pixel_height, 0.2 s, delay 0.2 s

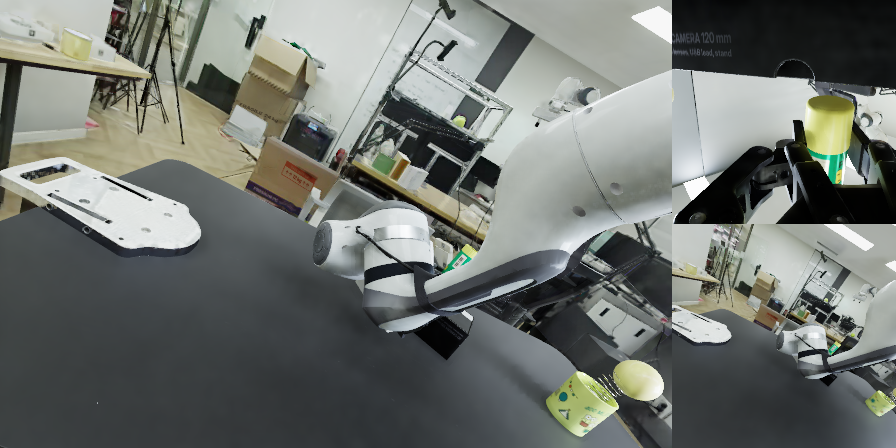R 394 230 608, 90 6 44, -44 -1 90, 31. Camera 355, 19 35 92, 88 -47 0

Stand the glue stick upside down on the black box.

R443284109500499497469
